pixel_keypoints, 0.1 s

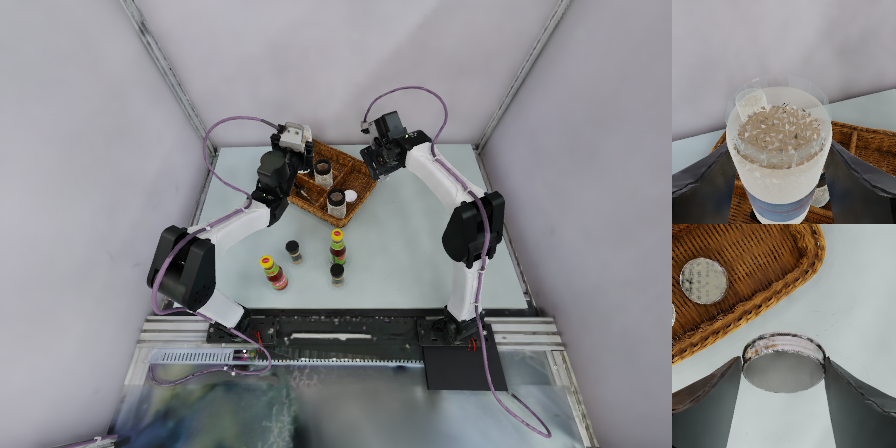R 148 -173 874, -14 -10 99, 88 -46 8, 58. L -103 -235 786, 22 -87 44, 97 23 -4, 59. Camera 848, -2 -50 -87

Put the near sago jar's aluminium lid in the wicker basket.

R543407540527407532537400526 L439420558456376557444374556
